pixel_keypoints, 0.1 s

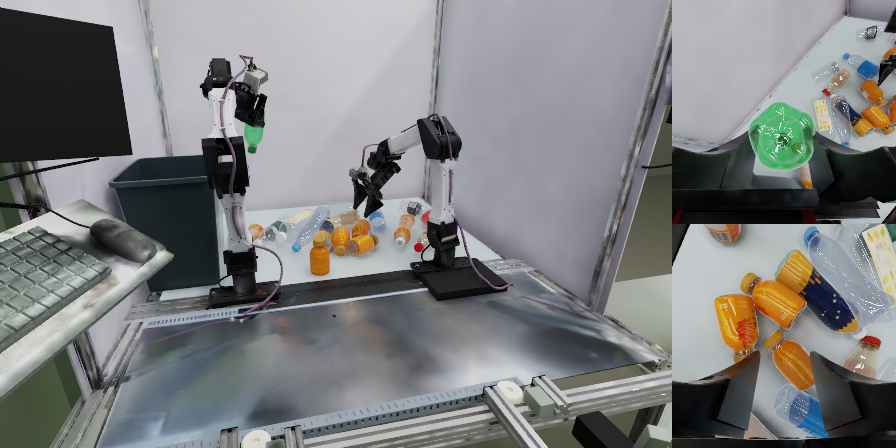R 89 -52 1399, -67 74 -3, -55 -47 69, 61. L -256 -336 1237, 41 -9 91, 80 51 -31, 54. Camera 608, -2 -93 -37

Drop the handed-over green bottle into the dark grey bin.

R552450499547497487528487491 L386325458411341474402333460
